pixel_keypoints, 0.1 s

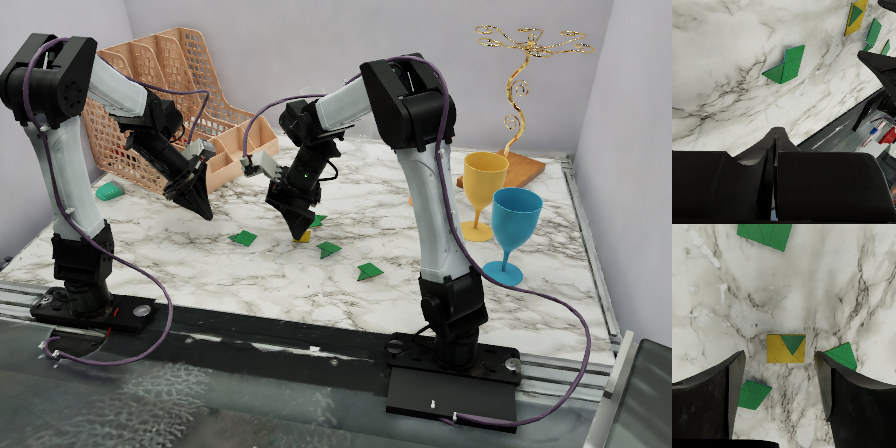R -80 -4 1155, -46 70 55, 3 -60 80, 62. L -255 -24 1136, 64 66 40, 77 -48 -43, 0. Camera 687, 0 -83 -56

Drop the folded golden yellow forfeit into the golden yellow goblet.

R487432501460515503463482499
